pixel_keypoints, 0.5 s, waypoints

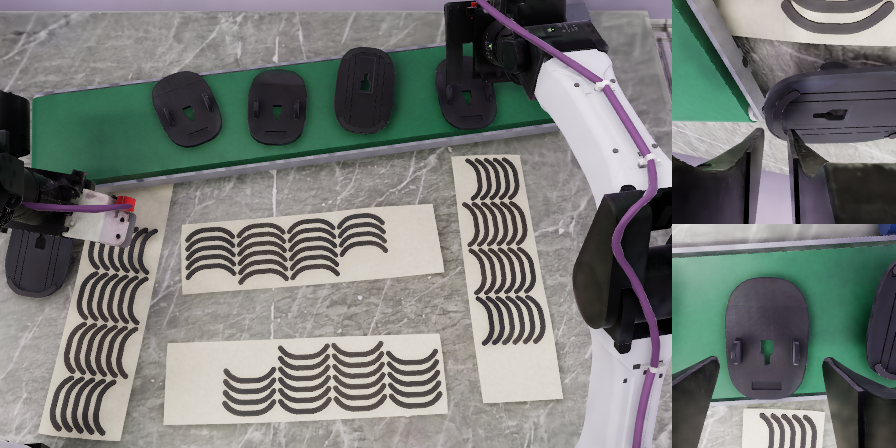R 201 -219 919, -8 -32 94, 99 -9 6, 79. L -377 -24 864, 3 12 99, -18 98 -11, 18. Camera 863, 2 -39 -92

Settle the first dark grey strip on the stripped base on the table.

R674277500612267500679259500 L167450520211499516219452518
